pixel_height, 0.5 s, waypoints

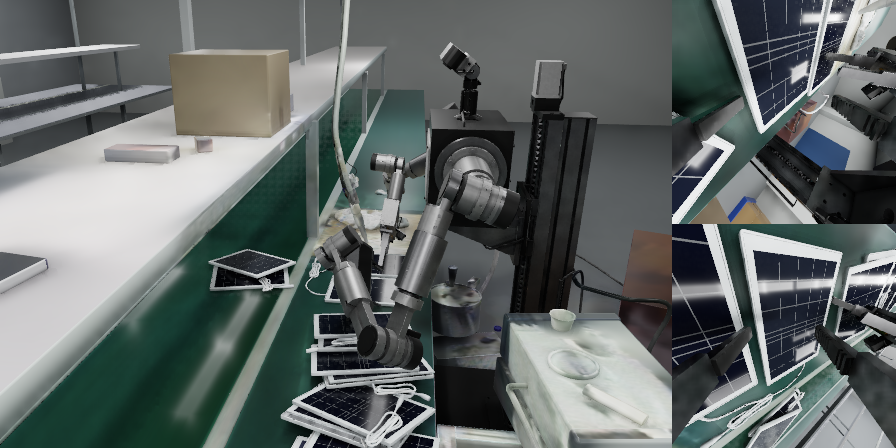R 131 673 1506, -21 81 -55, -10 -58 -81, 67. L 113 678 1368, 45 57 68, 7 -79 61, 92. Camera 728, 0 34 94, 100 0 0

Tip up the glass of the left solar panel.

R383271037500500500499 L379287050
